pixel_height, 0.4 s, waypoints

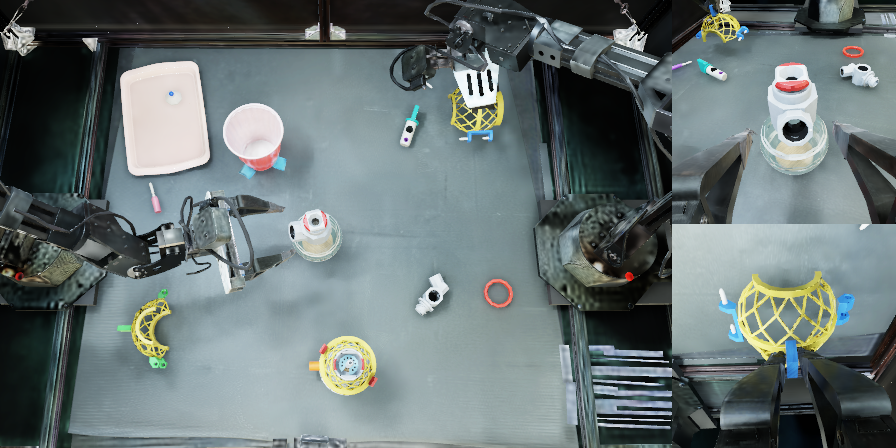R 254 823 465, 26 96 2, -4 -1 100, 8. L -75 813 215, 93 27 25, 26 1 -97, 59. Camera 934, 1 96 27, 100 -1 0

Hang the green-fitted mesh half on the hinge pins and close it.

R439057174527496539492 L283232121500500500501
